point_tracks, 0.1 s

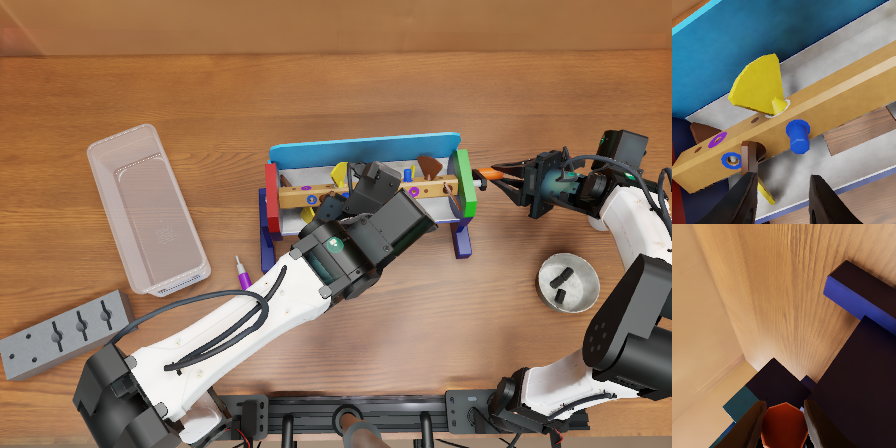R 285 -88 851, -68 -28 68, 6 90 43, 21. L 12 -22 737, -8 -38 92, 88 40 24, 26. Camera 917, 1 -33 -94
0: (567.7, 190.0, 0.770)
1: (500.2, 162.5, 0.842)
2: (498.1, 184.8, 0.860)
10: (352.7, 242.2, 0.626)
11: (357.2, 215.5, 0.742)
12: (330.6, 203.2, 0.731)

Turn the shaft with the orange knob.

0: (573.6, 176.0, 0.754)
1: (504.4, 151.0, 0.829)
2: (502.7, 167.7, 0.842)
10: (316.2, 225.0, 0.575)
11: (325.1, 204.0, 0.693)
12: (294.1, 195.8, 0.685)
